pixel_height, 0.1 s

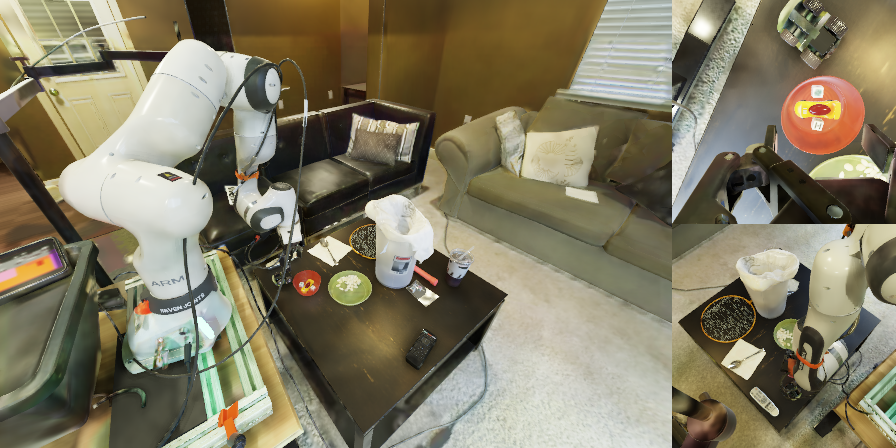R -186 742 764, 0 100 0, 43 0 90, 70. Camera 907, -2 59 81, 100 3 0

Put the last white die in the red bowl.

done
